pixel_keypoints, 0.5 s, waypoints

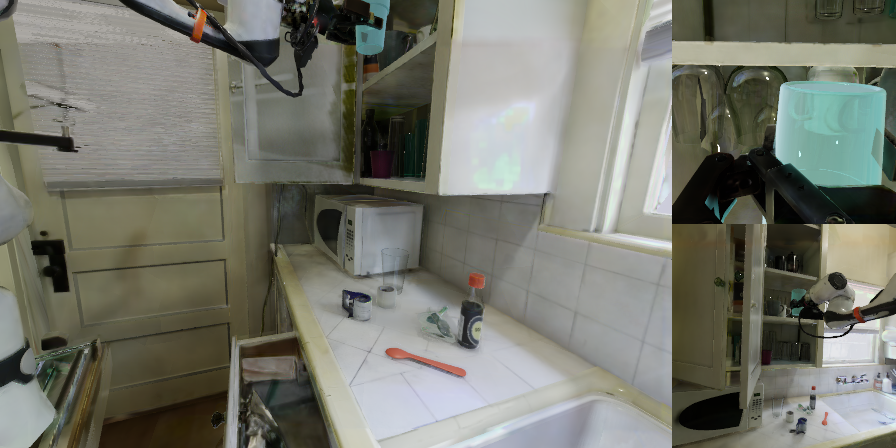R 89 -459 650, 94 7 32, -31 -19 93, 71. Camera 386, 1 -98 -19

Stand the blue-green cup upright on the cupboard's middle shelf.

R526199544576216575564229513
